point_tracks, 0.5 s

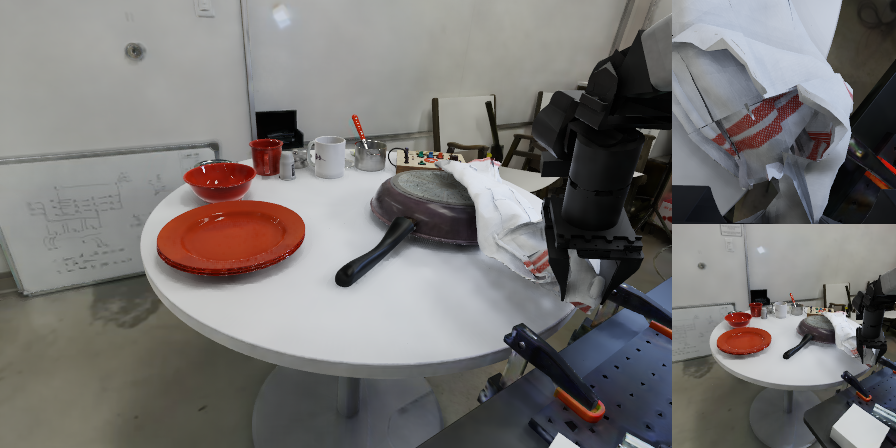R 306 87 464, 22 76 61, 93 3 -36, 36. Camera 361, 3 -88 -47
0: (602.9, 219.4, 0.390)
1: (555.5, 291.3, 0.474)
2: (608.5, 295.6, 0.453)

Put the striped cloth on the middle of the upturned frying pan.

0: (618.4, 153.2, 0.367)
1: (577.4, 233.7, 0.454)
2: (596.7, 234.8, 0.447)
